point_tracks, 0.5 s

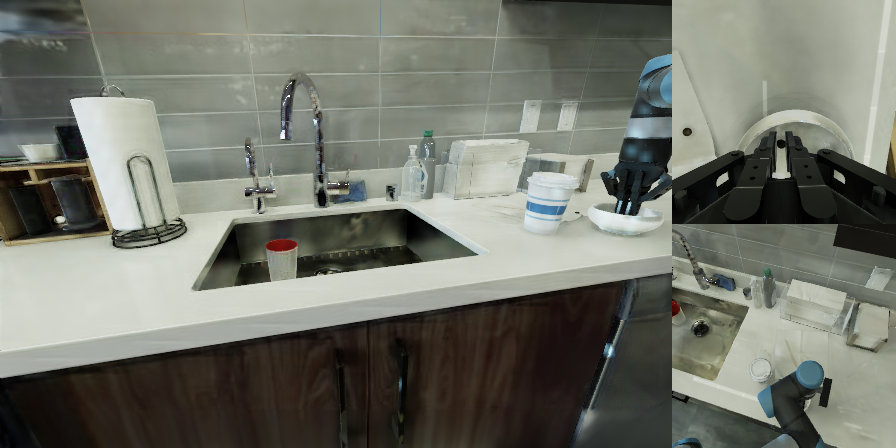R 662 -35 611, 4 95 32, 20 31 -93, 9. Camera 239, -4 -94 -33
0: (644.3, 154.4, 0.572)
1: (619.6, 207.2, 0.624)
2: (634.8, 210.4, 0.597)

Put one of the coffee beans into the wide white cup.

0: (645.0, 153.6, 0.570)
1: (616.3, 205.6, 0.630)
2: (639.5, 210.5, 0.589)
